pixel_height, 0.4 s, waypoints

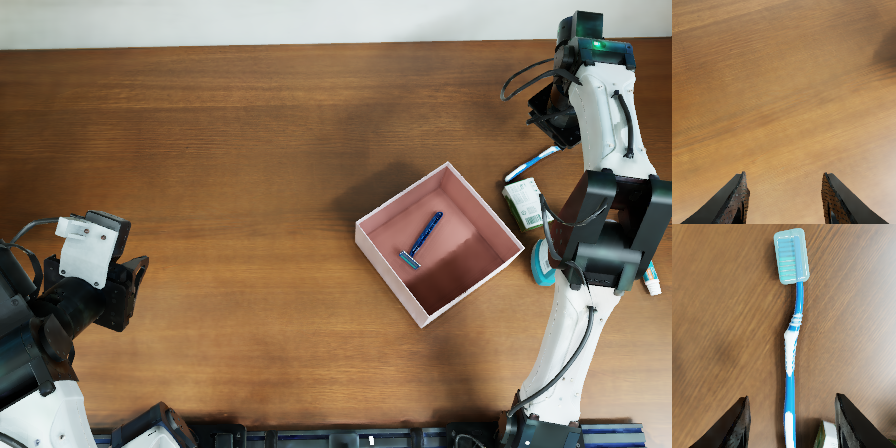R 369 828 501, 23 96 16, 56 0 -83, 39. L -268 670 222, 23 68 70, 95 0 -31, 35. Camera 920, -1 93 37, 100 1 0

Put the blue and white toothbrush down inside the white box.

R550146042497500507501 L129260250500500500501
